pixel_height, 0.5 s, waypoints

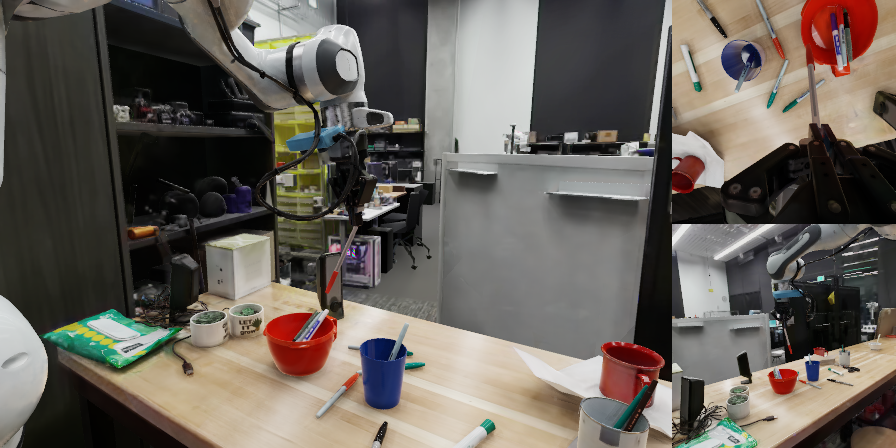R 38 140 775, 11 99 -1, -54 7 84, 7. Camera 437, 0 19 98, 100 0 0

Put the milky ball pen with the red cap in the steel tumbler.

R462229307509529485493
